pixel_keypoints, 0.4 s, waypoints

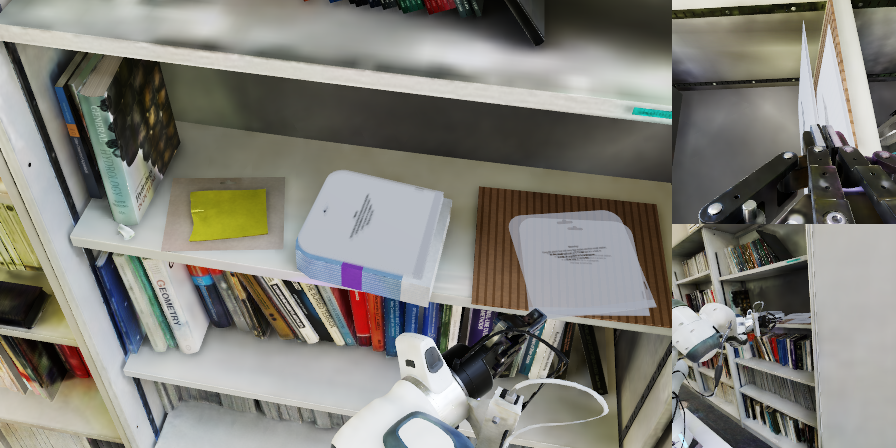R 275 132 1066, 78 -48 40, 1 65 76, 2. Camera 1354, -1 -68 -73

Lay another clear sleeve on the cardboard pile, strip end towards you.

R629696509697627502695637500
